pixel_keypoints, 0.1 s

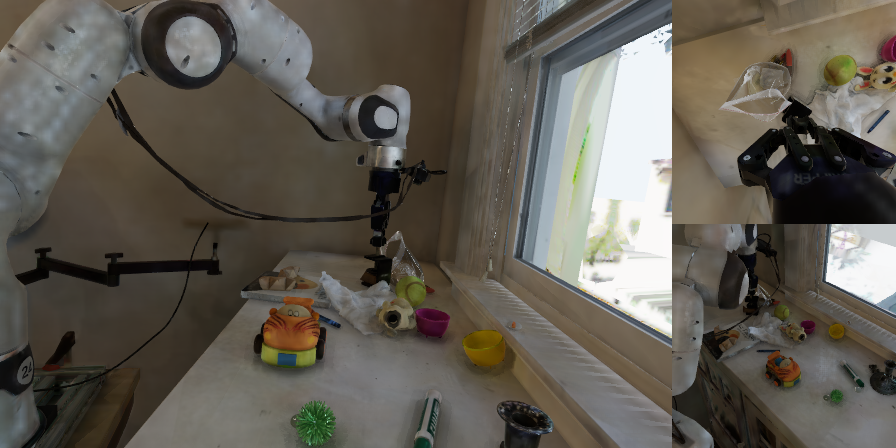R 101 39 898, -8 99 13, -28 11 -95, 33. Camera 266, 8 -99 -14

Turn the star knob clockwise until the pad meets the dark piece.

R546449500543522496539527504
